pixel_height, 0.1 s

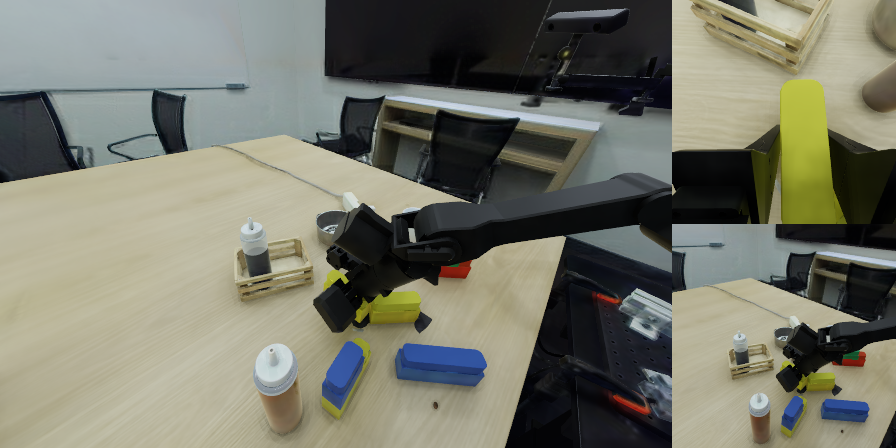R 28 373 301, -43 83 35, 66 2 75, 27. Camera 421, 2 57 82, 100 -4 0

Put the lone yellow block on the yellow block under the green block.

R344289060501500507473
